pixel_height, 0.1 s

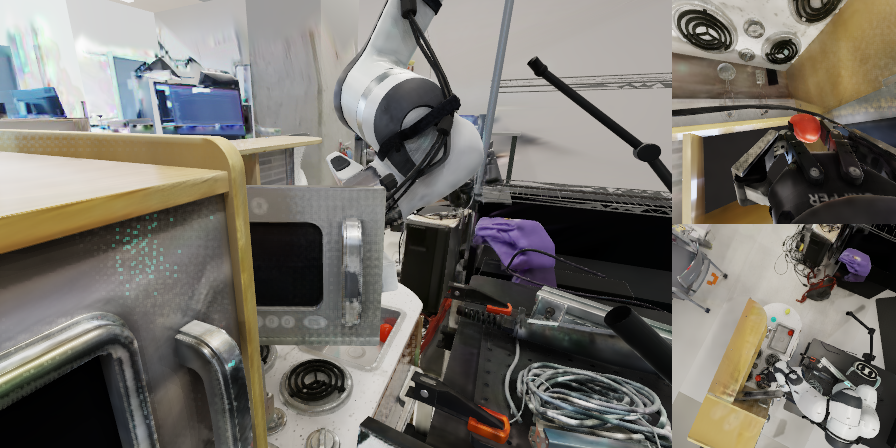R -121 203 417, -85 50 -14, 7 -16 -98, 42. Camera 537, 0 30 95, 100 0 0

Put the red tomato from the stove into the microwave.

R213257360502503512460
